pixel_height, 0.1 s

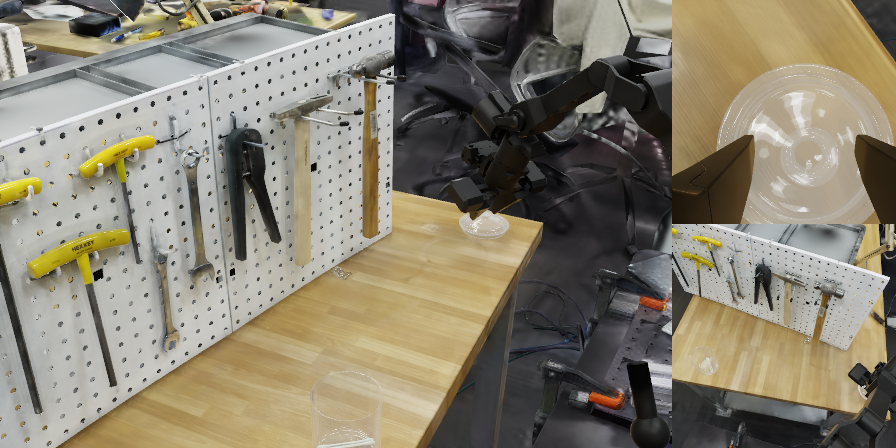R 274 695 1289, -19 92 35, 88 0 48, 46. Camera 731, 0 49 87, 100 0 0

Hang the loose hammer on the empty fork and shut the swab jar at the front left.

R485212037500500500456
